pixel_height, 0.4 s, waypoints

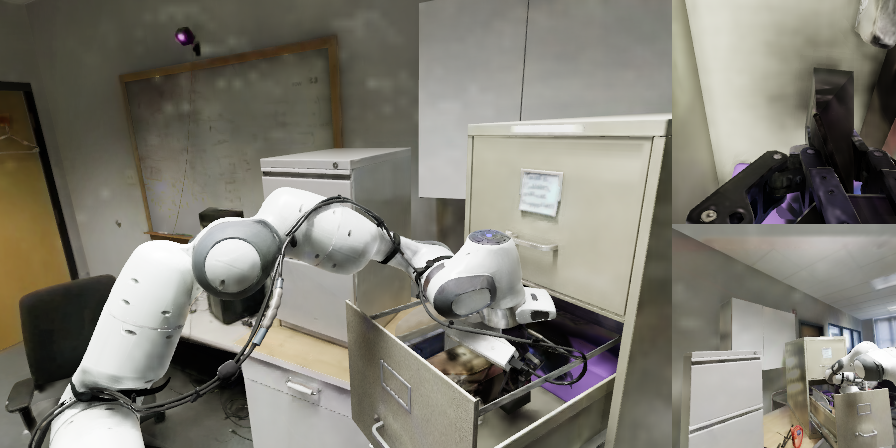R 348 535 676, 26 96 13, -49 1 87, 24. Camera 789, -1 26 97, 100 5 0

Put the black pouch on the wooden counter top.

R482297424499486498476
